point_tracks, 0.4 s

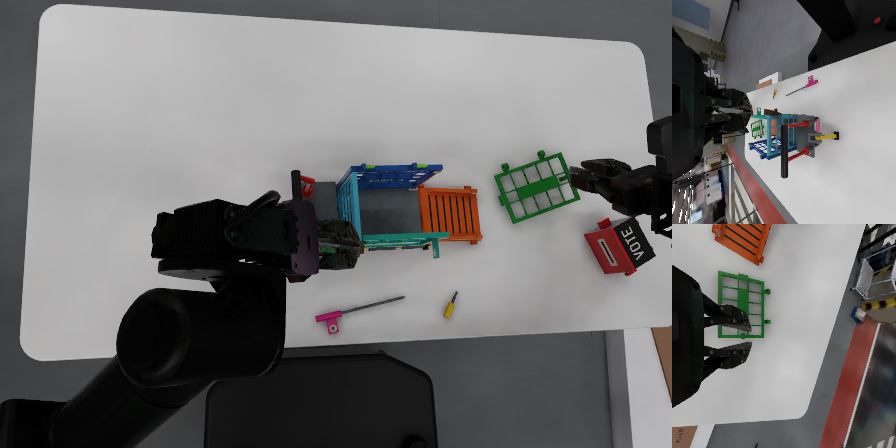R 453 -103 897, -24 -36 90, 94 -33 12, 23. L 25 29 632, 57 8 82, -6 -99 15, 0. Camera 843, 18 -16 -97
0: (631.0, 187.3, 0.789)
1: (569.5, 172.1, 0.895)
2: (589.8, 164.8, 0.900)
10: (296.9, 241.3, 0.534)
11: (354.6, 238.8, 0.634)
12: (355.7, 254.0, 0.631)

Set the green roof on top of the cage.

0: (629.7, 187.8, 0.794)
1: (568.8, 172.8, 0.899)
2: (589.1, 165.4, 0.904)
10: (296.9, 241.4, 0.534)
11: (354.6, 238.9, 0.634)
12: (355.7, 254.1, 0.631)
